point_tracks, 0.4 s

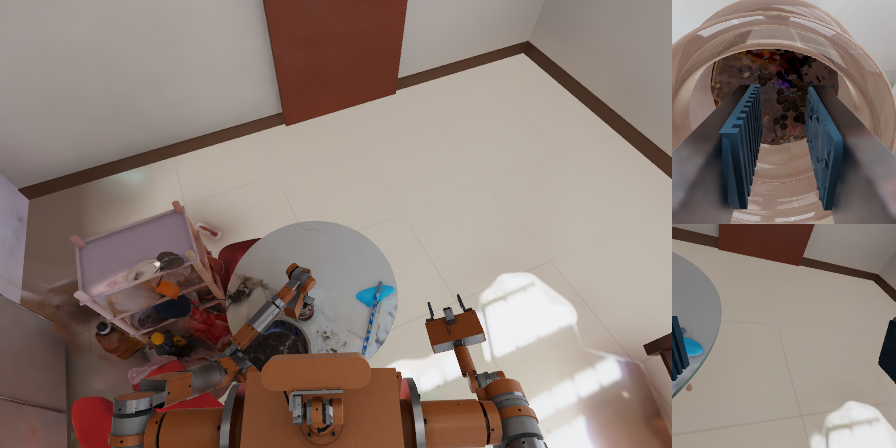R 357 261 1270, -4 -59 81, 94 -30 -17, 88. L -130 307 1453, 2 56 83, -31 79 -53, 20. Camera 1470, -2 -55 -83
0: (455.1, 333.1, 1.173)
1: (428.5, 307.6, 1.279)
2: (460.9, 298.9, 1.260)
10: (298.1, 292.2, 1.354)
11: (299.5, 310.3, 1.443)
12: (303.2, 300.8, 1.464)

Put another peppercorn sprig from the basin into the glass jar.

10: (296.3, 287.7, 1.319)
11: (297.7, 306.5, 1.408)
12: (301.5, 297.0, 1.429)
